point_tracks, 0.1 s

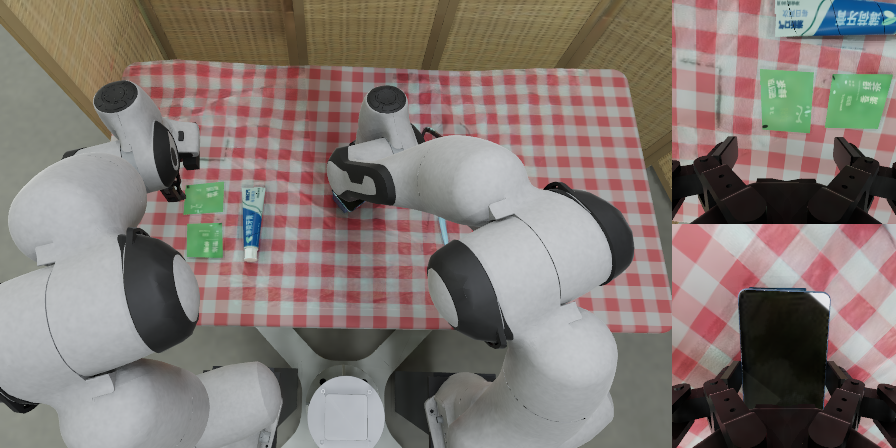R 80 -108 1116, -3 34 94, 62 75 -25, 72. L -349 -104 1039, -1 30 95, 9 95 -30, 85. Camera 1092, 0 -30 -95
0: (374.1, 155.6, 1.004)
1: (357.0, 165.9, 1.128)
2: (381.1, 193.3, 1.105)
10: (162.2, 154.2, 0.924)
11: (180.9, 199.6, 1.023)
12: (181.3, 156.8, 1.054)

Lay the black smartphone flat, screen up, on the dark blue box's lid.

0: (371.7, 154.7, 1.007)
1: (360.5, 169.6, 1.127)
2: (373.9, 185.3, 1.114)
10: (162.2, 154.1, 0.924)
11: (181.0, 199.5, 1.023)
12: (181.3, 156.7, 1.054)
